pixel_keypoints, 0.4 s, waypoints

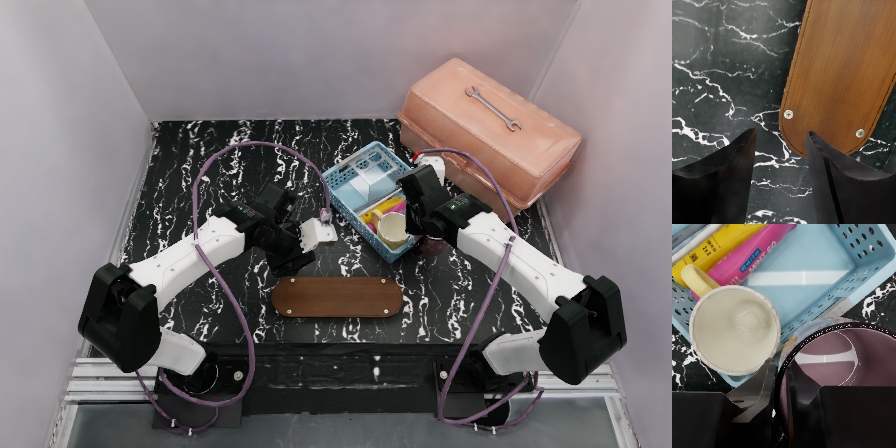R 180 -4 919, 2 -16 99, 100 -1 -2, 9. L -97 90 927, 46 36 81, 22 84 -50, 37. Camera 943, 0 -51 -86

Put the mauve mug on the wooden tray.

R594575434559556434567551440 L473476519511520504507493503
